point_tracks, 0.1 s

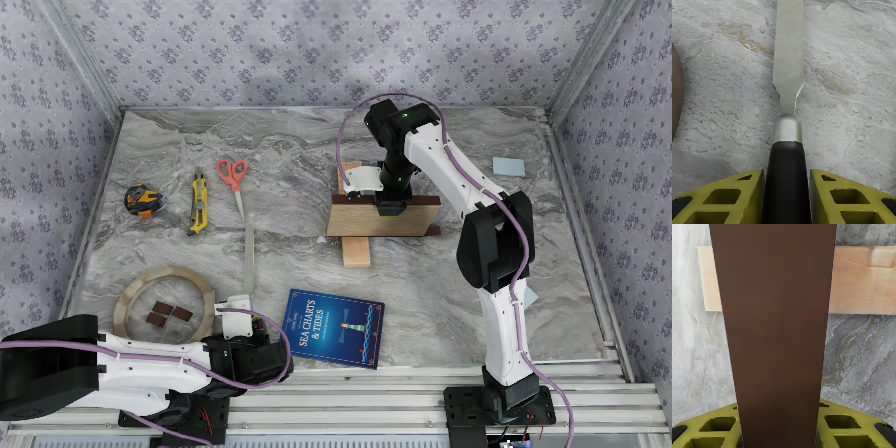R 102 -39 991, -11 52 85, -7 -85 52, 22. L -178 201 971, -3 -33 94, 99 -14 -2, 20. Camera 971, 0 -49 -87
0: (397.9, 169.6, 0.889)
1: (386.4, 213.8, 0.980)
2: (383.9, 196.9, 1.002)
10: (238.9, 358.2, 0.858)
11: (258.4, 321.5, 0.971)
12: (238.8, 324.3, 0.972)

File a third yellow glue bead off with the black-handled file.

0: (398.8, 165.9, 0.872)
1: (385.6, 206.0, 0.969)
2: (384.6, 197.8, 0.979)
10: (234.6, 361.3, 0.866)
11: (245.4, 323.4, 0.977)
12: (235.6, 324.6, 0.976)
